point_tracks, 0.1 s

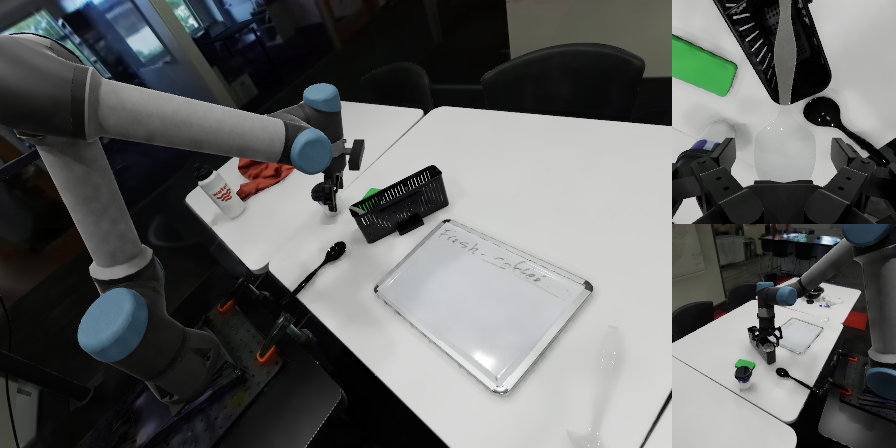R 1 -72 911, 11 68 73, -19 73 -65, 85. Camera 677, -40 -67 -62
0: (331.3, 161.6, 0.824)
1: (340.0, 184.9, 0.945)
2: (332.6, 211.1, 0.877)

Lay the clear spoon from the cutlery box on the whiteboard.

0: (331.0, 163.1, 0.828)
1: (338.4, 191.0, 0.936)
2: (333.7, 207.2, 0.893)
